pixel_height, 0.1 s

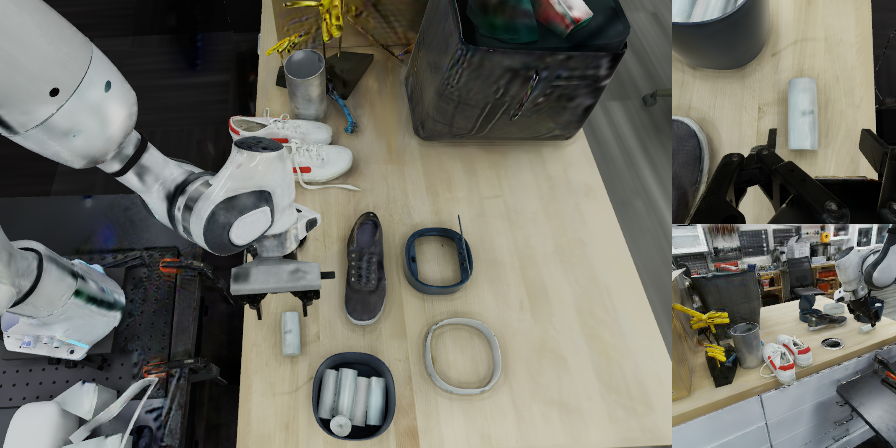R -107 788 215, 2 88 -48, -100 -1 -8, 78. Camera 845, -1 89 46, 100 1 0

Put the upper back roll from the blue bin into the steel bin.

R288315048476500497499
